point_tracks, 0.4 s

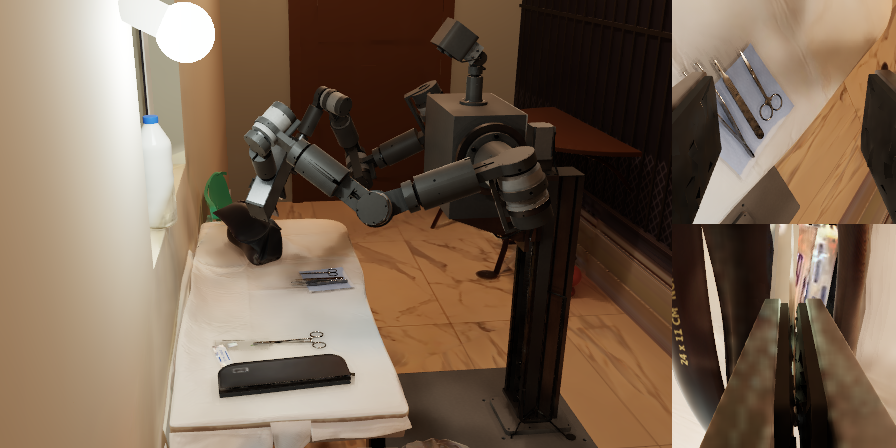R -175 -105 2195, -45 89 9, 78 34 53, 1. L -141 -49 1782, 6 38 92, 34 -88 34, 40. Camera 833, 0 -94 -34
0: (294.8, 151.9, 2.184)
1: (273.6, 187.2, 2.190)
2: (279.3, 189.7, 2.201)
10: (269.9, 181.5, 1.671)
11: (281.5, 192.4, 1.792)
12: (272.3, 214.3, 1.771)

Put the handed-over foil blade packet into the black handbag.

0: (289.4, 159.4, 2.183)
1: (268.7, 194.9, 2.188)
2: (274.3, 197.3, 2.199)
10: (270.4, 182.9, 1.673)
11: (282.3, 193.5, 1.794)
12: (273.0, 215.4, 1.774)
